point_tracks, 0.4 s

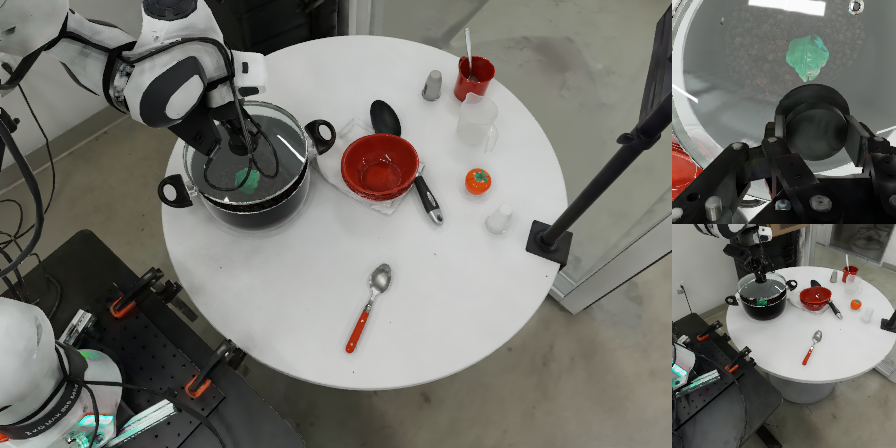R -179 -166 942, 9 35 93, -78 -56 28, 46. Camera 956, 0 -45 -89
0: (223.1, 100.9, 0.830)
1: (254.8, 146.3, 0.932)
2: (229.9, 128.6, 0.951)

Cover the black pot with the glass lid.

0: (223.9, 101.5, 0.833)
1: (247.9, 141.5, 0.941)
2: (238.2, 134.6, 0.949)
